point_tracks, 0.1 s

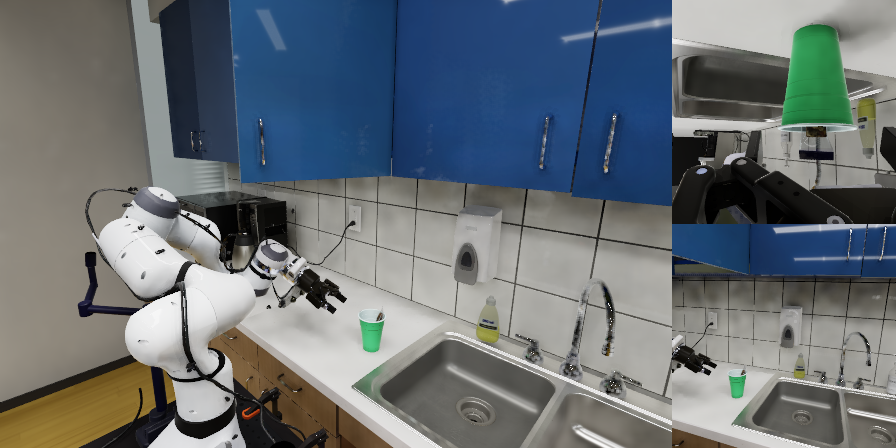R 15 275 1174, 79 57 -23, 39 -18 90, 87. Camera 675, 0 -97 -23
0: (312.7, 284.7, 1.202)
1: (334.2, 313.1, 1.126)
2: (346.5, 300.6, 1.222)

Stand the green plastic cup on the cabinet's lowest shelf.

0: (317.9, 291.3, 1.211)
1: (340.7, 318.6, 1.134)
2: (352.4, 304.8, 1.230)
